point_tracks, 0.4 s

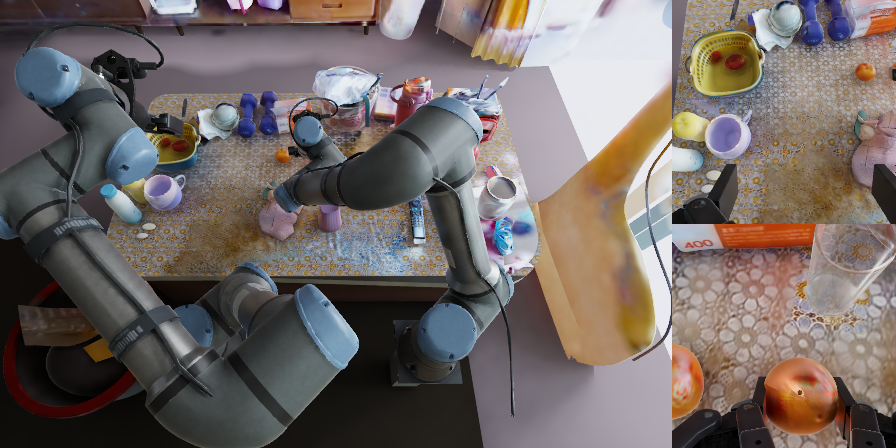R -86 -236 1263, -4 1 100, 99 -10 5, 45. L -382 -195 797, 0 -1 100, 100 2 0, 88. Camera 1019, 0 -49 -87
0: (309.8, 146.9, 1.143)
1: (301.2, 155.4, 1.262)
2: (320.2, 153.7, 1.265)
10: (126.5, 117.4, 0.677)
11: (183.0, 133.6, 0.797)
12: (132.8, 132.6, 0.797)

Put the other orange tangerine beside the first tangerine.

0: (310.3, 149.1, 1.153)
1: (306.6, 156.9, 1.272)
2: (315.7, 156.1, 1.274)
